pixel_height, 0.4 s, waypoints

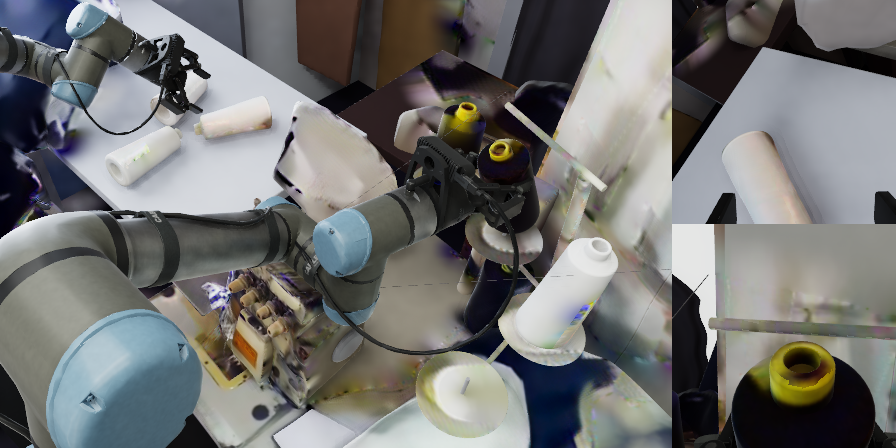R 282 558 626, 83 5 56, 56 -6 -83, 70. L -264 808 1126, 65 72 27, -11 43 -89, 87. Camera 1014, 4 74 67, 100 -5 0

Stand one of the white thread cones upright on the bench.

R508170455500500500460 L196097155453445505501
